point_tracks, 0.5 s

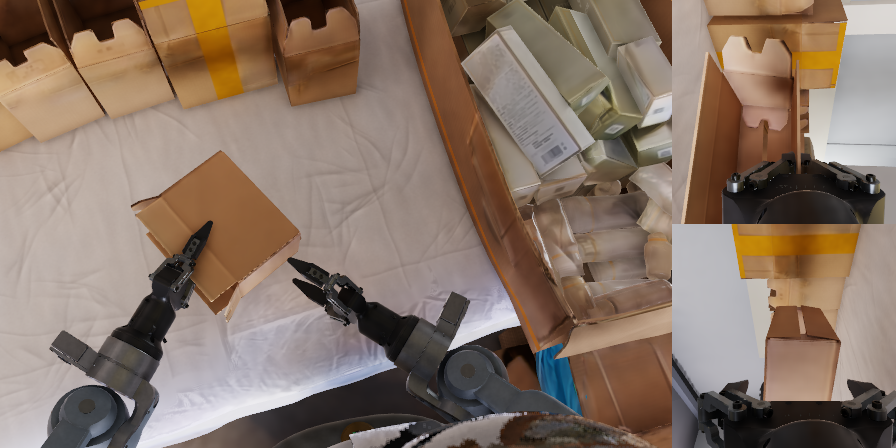R -65 64 938, -85 -50 18, 0 34 94, 103. L -177 4 920, 42 -82 38, 4 -40 -92, 3. Camera 1071, 0 -33 -94
0: (363.0, 313.8, 0.917)
1: (287.2, 256.6, 0.880)
2: (292.8, 280.8, 0.996)
10: (163.0, 302.3, 0.875)
11: (207.2, 223.9, 0.910)
12: (209.4, 230.4, 0.931)

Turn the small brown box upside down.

0: (363.0, 313.8, 0.917)
1: (287.3, 256.6, 0.880)
2: (292.8, 280.9, 0.996)
10: (162.6, 300.7, 0.872)
11: (206.9, 222.1, 0.907)
12: (209.0, 227.7, 0.925)
